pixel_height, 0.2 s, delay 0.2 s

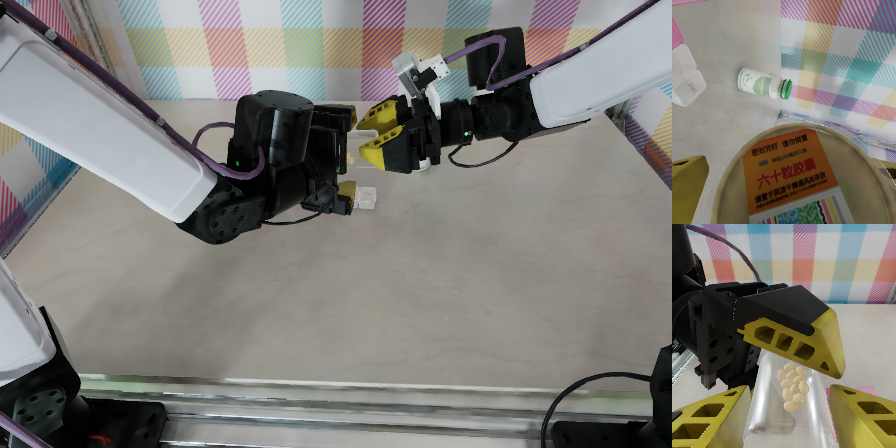R 37 303 480, -98 18 -3, -3 0 100, 48. L 13 331 489, 51 29 81, 1 -94 33, 85. Camera 479, -1 69 72, 100 1 0

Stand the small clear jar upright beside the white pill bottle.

R367140176500500500490 L347149156500497498501
